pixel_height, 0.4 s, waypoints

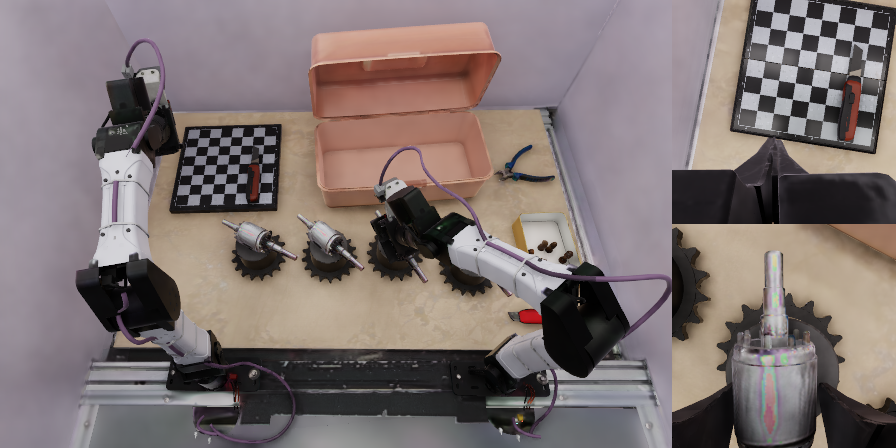R 118 886 423, -25 82 52, 87 -4 48, 59. L -369 710 581, -14 67 73, 98 0 18, 0. Camera 977, -2 88 47, 100 3 0

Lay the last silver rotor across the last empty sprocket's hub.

R399242093500500500530 L178143254501502500541
